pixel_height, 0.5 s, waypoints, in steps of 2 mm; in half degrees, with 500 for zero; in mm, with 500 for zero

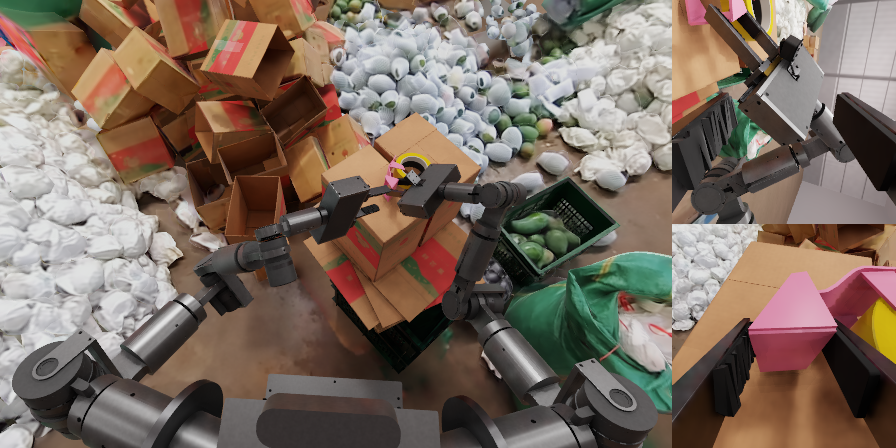R 170 922 641, -62 61 49, 62 0 78, 40. L 108 803 521, 80 35 49, 30 -93 19, 60. Camera 2031, 1 87 49, 100 -1 0

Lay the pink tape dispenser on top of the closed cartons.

R394188552500500500460 L379199614500500500501
